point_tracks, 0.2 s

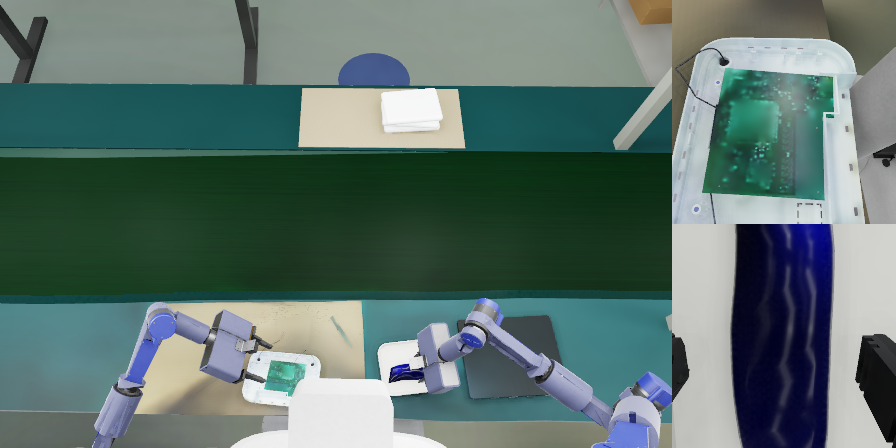R 218 374 1270, -25 48 84, -11 -88 46, 54. L -178 340 1207, 75 50 43, -9 73 -68, 82. Camera 1351, -1 -46 -89
0: (440.0, 356.9, 1.169)
1: (423.1, 383.2, 1.253)
2: (417.6, 354.1, 1.287)
10: (221.9, 343.2, 1.155)
11: (259.4, 382.0, 1.172)
12: (267.5, 343.9, 1.242)

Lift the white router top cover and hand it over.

0: (441.1, 356.0, 1.160)
1: (423.5, 380.0, 1.247)
2: (418.8, 355.5, 1.276)
10: (222.0, 343.1, 1.155)
11: (259.5, 382.0, 1.172)
12: (267.5, 343.9, 1.242)
